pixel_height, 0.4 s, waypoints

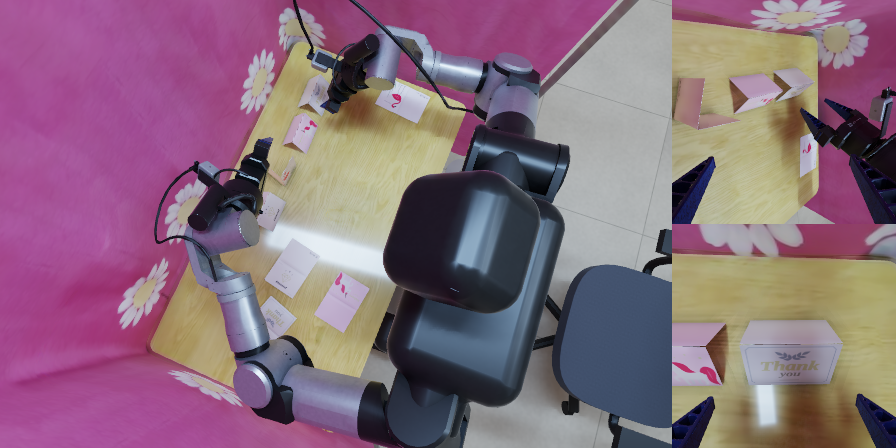R -26 1092 569, -51 84 20, 35 -1 94, 102. L -167 931 313, 11 66 74, 30 -73 61, 103. Camera 1193, -1 99 17, 100 1 0

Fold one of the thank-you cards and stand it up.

R335092105505498506501 L265159262500500500501
